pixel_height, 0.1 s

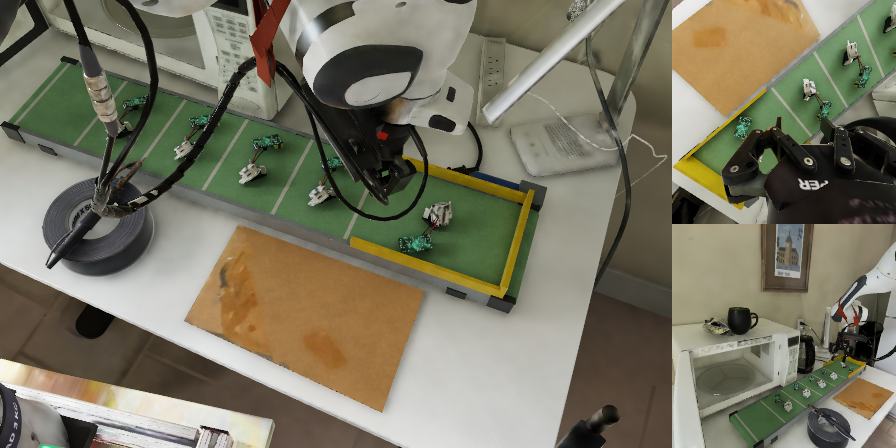R 44 692 517, -17 98 7, -48 -14 87, 66. Camera 818, 0 85 53, 100 0 0

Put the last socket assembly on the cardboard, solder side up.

R396182120499499499499
